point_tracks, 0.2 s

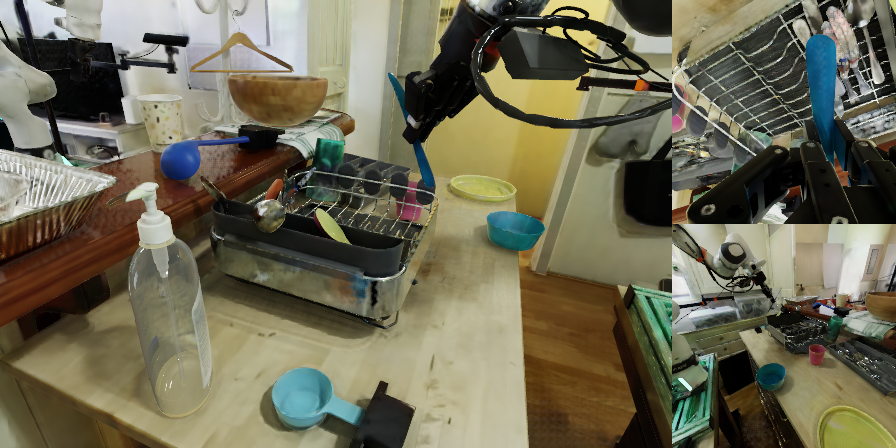R 114 -128 527, -34 62 70, -80 20 -57, 14. Camera 396, 4 -90 -44
0: (467.6, 51.3, 0.443)
1: (425.4, 131.7, 0.537)
2: (408.9, 133.2, 0.518)

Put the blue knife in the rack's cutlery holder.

0: (451.9, 48.6, 0.419)
1: (402.5, 126.9, 0.515)
2: (392.3, 128.4, 0.503)
